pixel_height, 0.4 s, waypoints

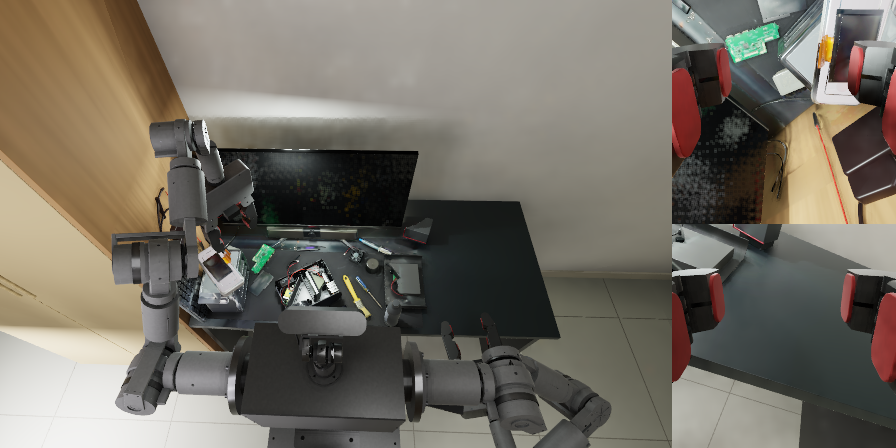R 404 1202 405, 1 33 94, 94 -31 10, 106. L -347 996 635, -10 99 6, -74 -4 -67, 106. Camera 1320, -2 83 56, 100 2 0

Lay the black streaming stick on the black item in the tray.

R466324118500500500500 L270244236514514514500
